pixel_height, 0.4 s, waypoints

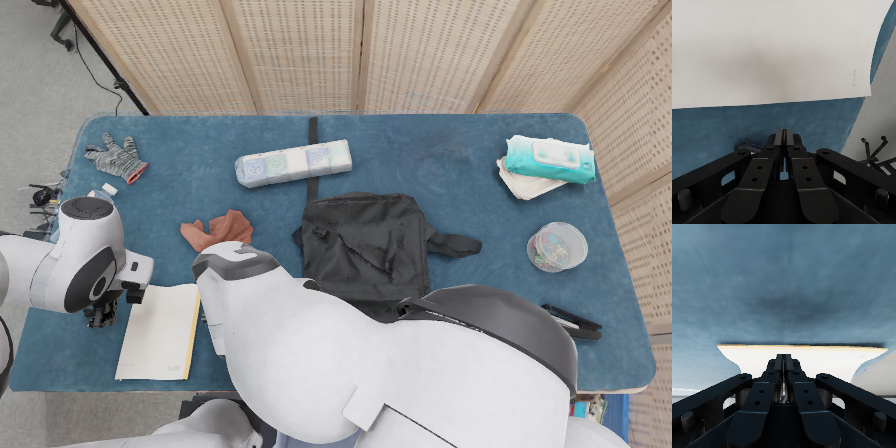R -284 803 97, -74 67 1, -1 0 -100, 1. L -499 798 95, -31 85 -42, 14 -39 -91, 2. Camera 853, -1 93 36, 100 1 0

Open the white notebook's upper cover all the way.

R201324039500503501499 L116323042500502501499
